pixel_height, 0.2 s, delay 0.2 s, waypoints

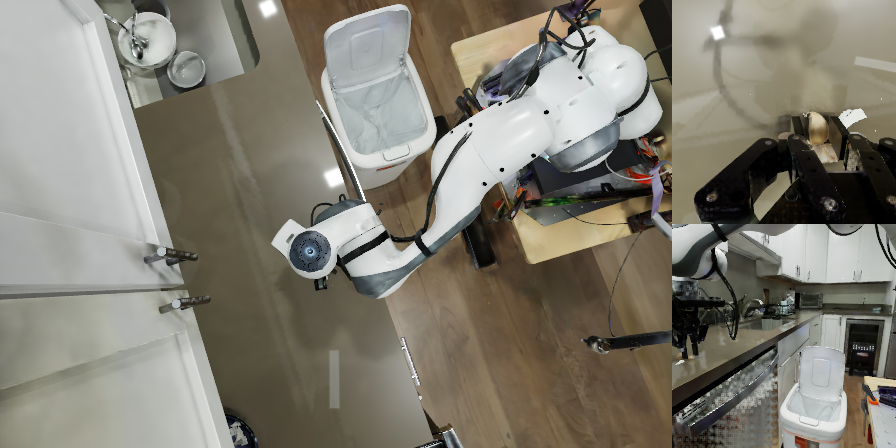R -38 1129 48, 1 100 0, 15 0 -99, 30. Camera 1149, 0 99 12, 100 0 0

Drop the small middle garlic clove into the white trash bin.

R317262013500500502470
